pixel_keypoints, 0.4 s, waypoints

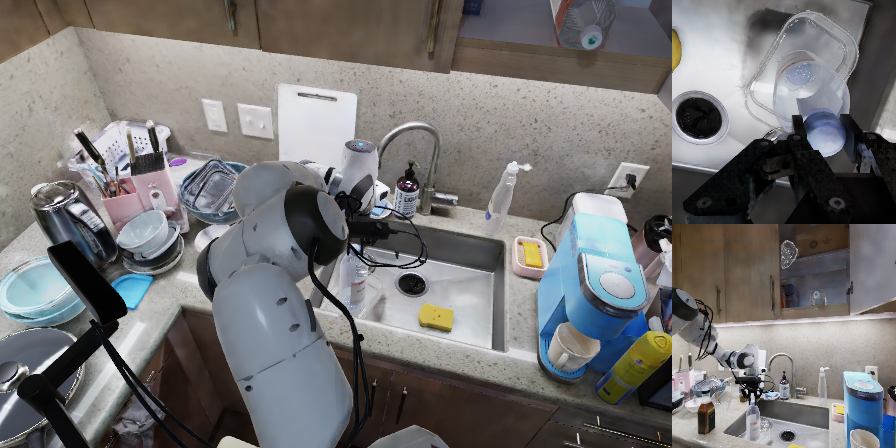R 53 72 1184, 0 71 70, -100 -3 3, 31. Camera 977, 0 -71 -70

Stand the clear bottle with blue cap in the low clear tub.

R520492500535539500503539500
